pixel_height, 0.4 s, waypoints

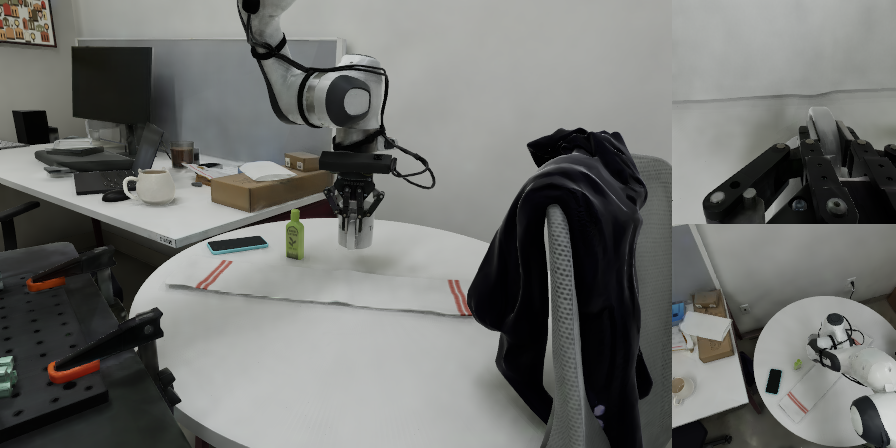R 50 300 860, 1 100 -1, -99 1 17, 18. Camera 404, 2 32 95, 100 -5 0

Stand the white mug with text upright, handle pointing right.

R345249119501440502483
